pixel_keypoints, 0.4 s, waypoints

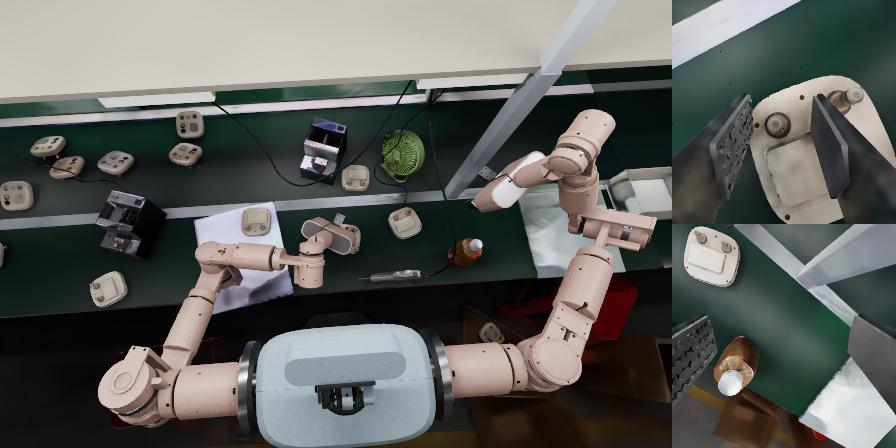R 392 -81 914, -3 8 100, 74 -67 7, 82. L 14 13 1139, 23 -14 96, 90 42 -15, 36. Camera 1125, 0 -34 -94

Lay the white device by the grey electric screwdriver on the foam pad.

R669442500 L496514503507507505501504500
